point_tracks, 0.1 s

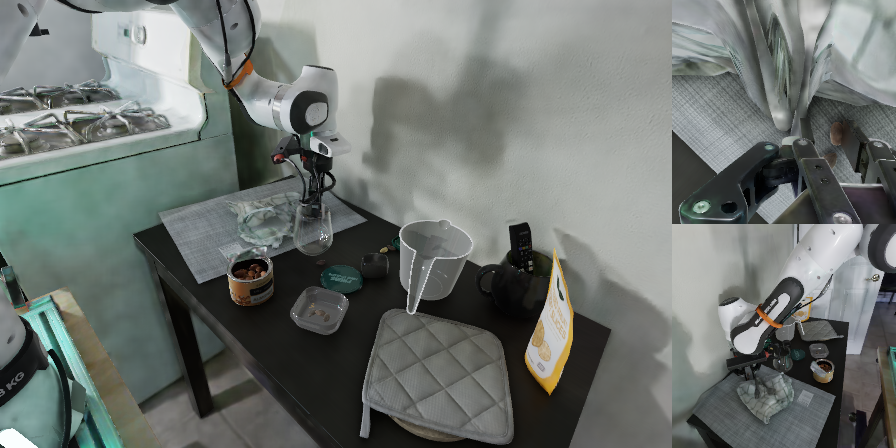R -52 -42 952, -5 86 51, 8 -50 86, 29. Camera 502, 4 -84 -54
0: (317.6, 165.5, 0.891)
1: (315.3, 212.6, 0.931)
2: (317.7, 204.0, 0.973)

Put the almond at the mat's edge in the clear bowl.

0: (318.3, 167.3, 0.901)
1: (316.6, 213.4, 0.944)
2: (319.0, 204.4, 0.985)
